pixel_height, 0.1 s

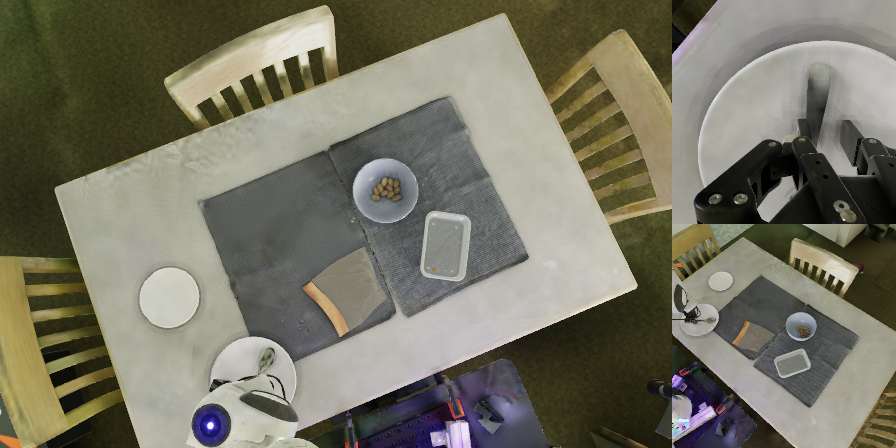R -205 1272 -198, 1 100 0, -93 1 37, 32. Camera 1294, 0 99 14, 100 0 0

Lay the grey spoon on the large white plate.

R247392037500500500499
